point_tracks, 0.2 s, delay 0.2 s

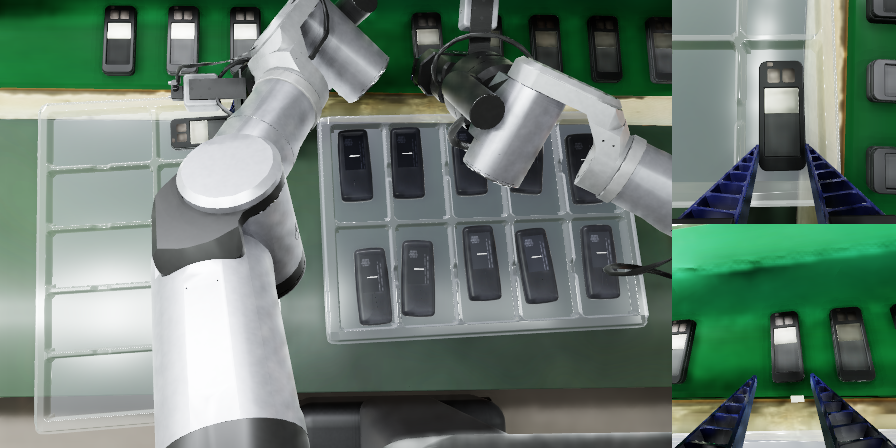R 152 -235 861, -13 -52 84, 99 1 16, 56. L -150 -139 878, -54 19 82, -9 -98 17, 47. Camera 862, 6 -19 -98
0: (468.9, 87.0, 0.760)
1: (416.7, 58.1, 0.855)
2: (467.7, 61.1, 0.867)
10: (270.8, 98.7, 0.780)
11: (232.0, 107.0, 0.884)
12: (234.7, 150.6, 0.872)

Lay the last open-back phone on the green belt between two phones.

0: (468.9, 87.1, 0.760)
1: (416.8, 58.2, 0.855)
2: (467.8, 61.2, 0.867)
10: (269.3, 93.4, 0.760)
11: (229.8, 106.2, 0.863)
12: (232.6, 144.2, 0.853)
